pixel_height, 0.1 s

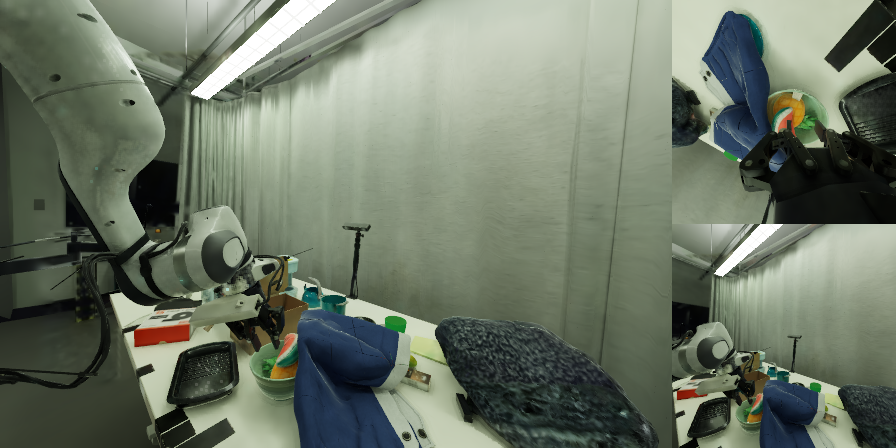R -157 317 551, 28 93 24, -96 25 15, 47. Camera 456, 0 4 100, 100 -3 0

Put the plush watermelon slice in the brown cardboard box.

R269348148502514491499
